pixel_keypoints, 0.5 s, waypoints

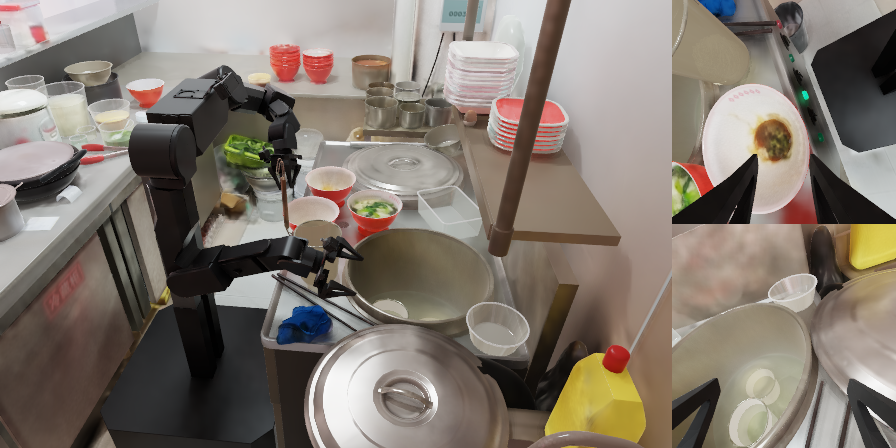R 47 125 1154, 94 33 10, -21 77 -60, 99. L -156 -121 1473, 9 100 -1, -84 8 54, 40. Camera 903, 0 -83 -56

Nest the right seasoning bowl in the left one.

L448418529446475528458472531
